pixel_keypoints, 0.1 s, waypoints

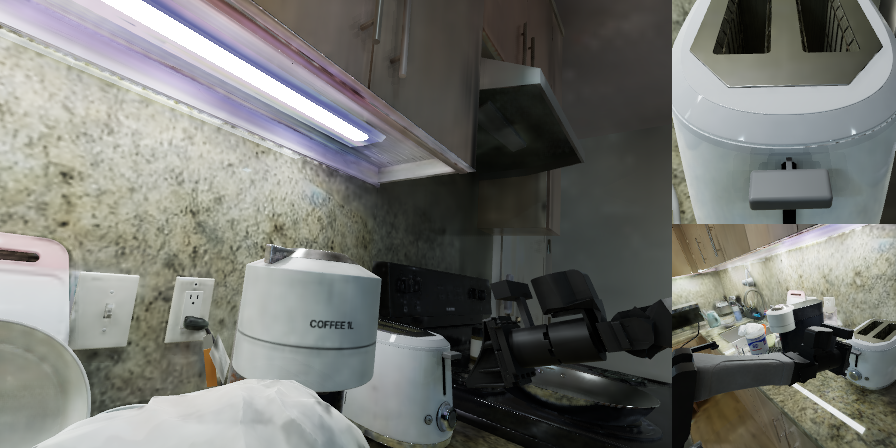R 231 268 548, -65 38 65, 75 19 64, 0. Camera 295, 11 -98 15

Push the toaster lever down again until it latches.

R713669532634677534639676534
